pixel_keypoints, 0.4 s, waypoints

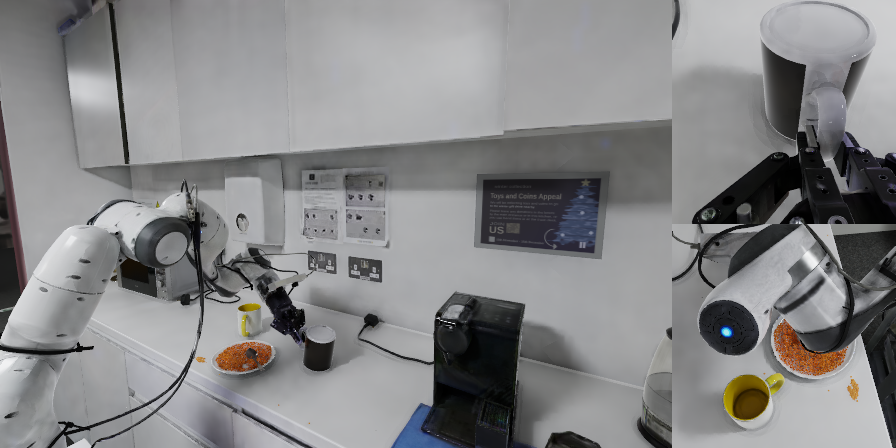R -107 352 1017, 58 71 -40, -64 9 -76, 17. Camera 552, -2 -99 -14

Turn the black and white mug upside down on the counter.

R444637506470677496465682509
